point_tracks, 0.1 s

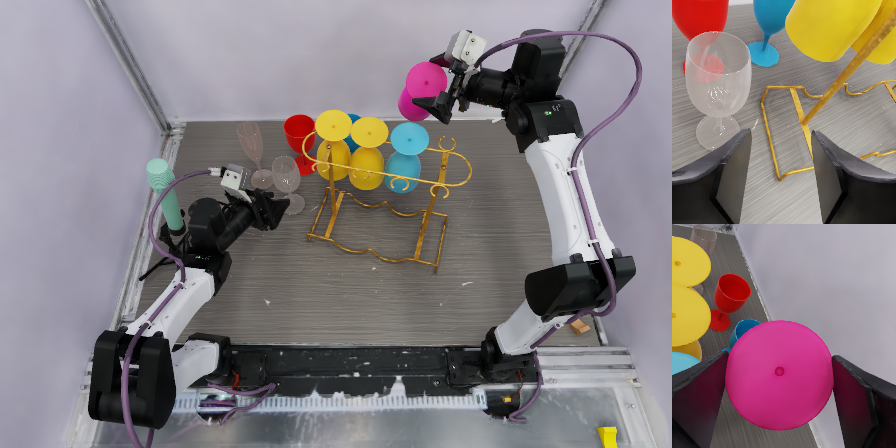R 168 -263 751, -85 -36 38, 37 -93 -5, 75. L -134 -58 914, 56 -66 50, 80 30 -51, 45. Camera 965, -2 -50 -87
0: (492.1, 96.6, 0.705)
1: (417.3, 105.5, 0.753)
2: (436.9, 56.6, 0.749)
10: (240.0, 234.1, 0.854)
11: (287.2, 202.3, 0.897)
12: (266.1, 194.5, 0.931)

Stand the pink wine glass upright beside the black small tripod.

0: (480.9, 93.5, 0.701)
1: (409.8, 94.1, 0.744)
2: (419.3, 64.2, 0.736)
10: (236.8, 227.7, 0.821)
11: (287.8, 197.5, 0.864)
12: (268.3, 193.1, 0.906)
